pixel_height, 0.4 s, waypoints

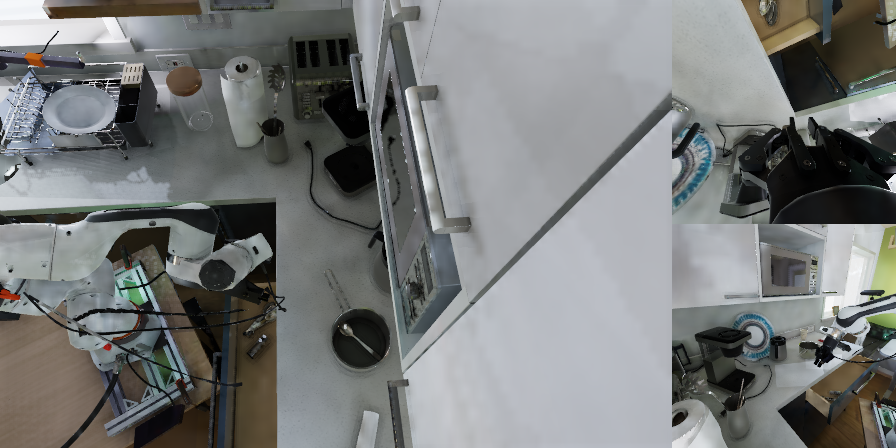R -221 1143 516, 6 82 57, -95 -12 28, 29. Camera 1315, 1 89 46, 100 -1 0

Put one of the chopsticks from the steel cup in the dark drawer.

R258213225525484493501
